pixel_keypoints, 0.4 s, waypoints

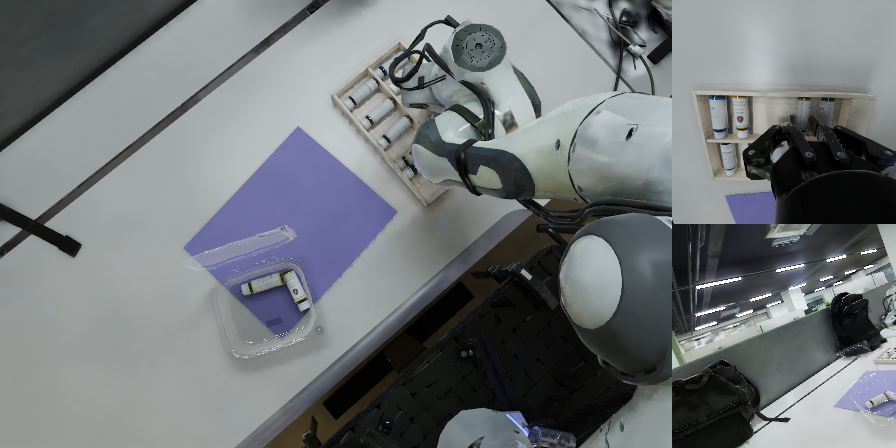R 201 -202 1013, 5 7 100, 67 74 -9, 26. Camera 1001, 0 -12 -99

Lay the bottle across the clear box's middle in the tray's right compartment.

R614317496595330497613360496
